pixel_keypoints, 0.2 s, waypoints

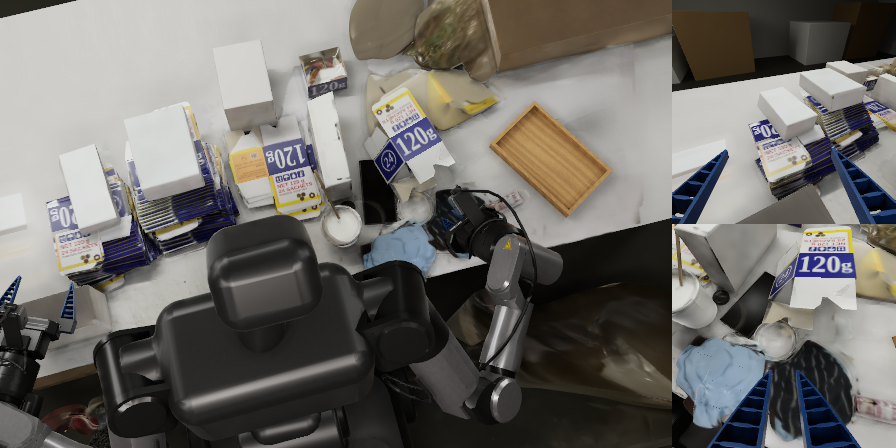R 245 -13 1779, -40 -29 87, 78 -61 15, 23. L -568 121 1630, 14 -87 47, 99 13 -6, 101. Camera 1844, 0 -24 -97

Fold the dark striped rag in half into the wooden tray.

R636514514605511519617495518
